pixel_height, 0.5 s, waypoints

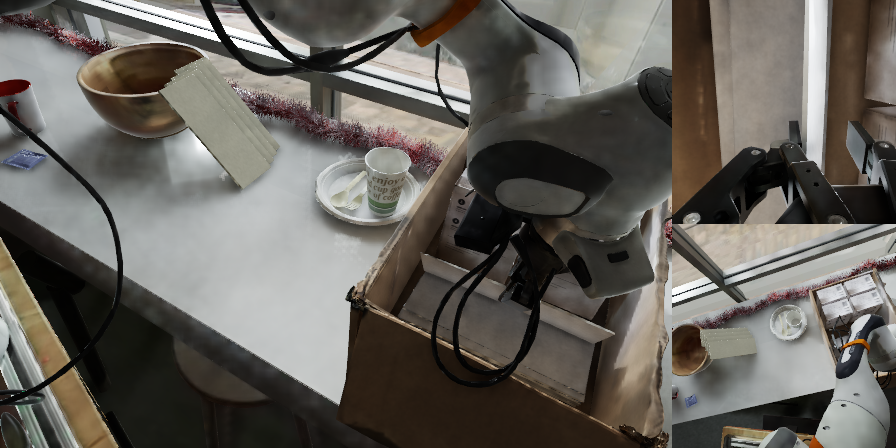R 255 478 403, -1 96 28, 49 -24 84, 40. Camera 603, 2 68 74, 100 -2 0

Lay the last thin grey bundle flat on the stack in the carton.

R490330076492499504500
